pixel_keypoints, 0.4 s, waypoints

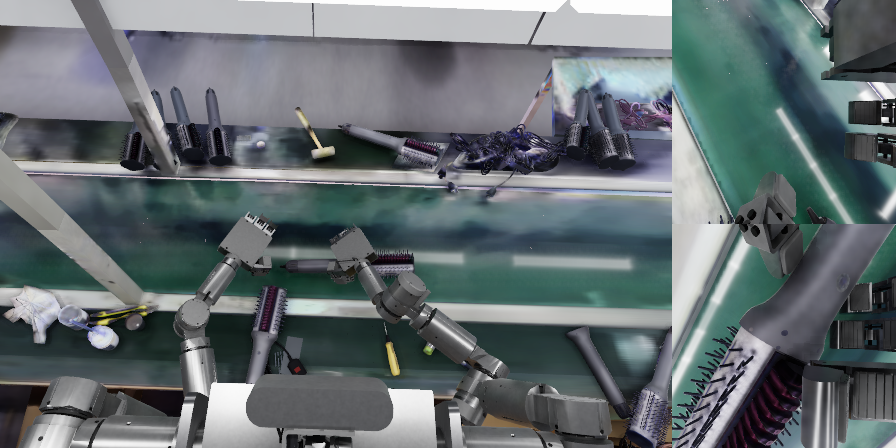R 46 118 1268, 16 56 81, -10 83 -55, 38, tips -59 -66 137, -70 -117 137, -41 -124 129, -6 -90 63. L -223 75 1206, -18 49 85, 1 -87 50, 61, tips -57 77 133, -68 144 127, -47 172 130, -11 105 33. Camera 1227, 2 -48 -87

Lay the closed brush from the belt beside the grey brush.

R511526492516548490515567497t500500500i500500500m500500500r500500501 L421509499421519501417562498t500501500i501499500m501499500r500500499
